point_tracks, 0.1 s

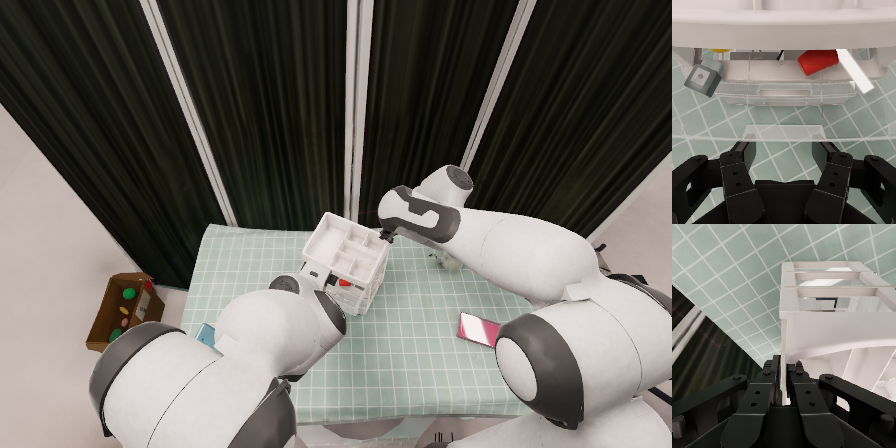R 140 29 1026, -37 39 84, -47 70 -53, 5. L -42 218 1005, 19 26 95, 89 37 -28, 53. Camera 1073, 0 -62 -79
0: (406.9, 217.0, 0.924)
1: (386.2, 230.8, 1.032)
2: (382.7, 237.1, 1.019)
10: (310.4, 298.6, 0.892)
11: (332.7, 306.7, 0.995)
12: (310.2, 295.6, 1.015)

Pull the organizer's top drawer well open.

0: (405.6, 218.4, 0.926)
1: (384.8, 233.1, 1.032)
2: (382.0, 238.1, 1.021)
10: (301.8, 312.4, 0.866)
11: (327.3, 322.3, 0.966)
12: (300.7, 308.6, 0.991)
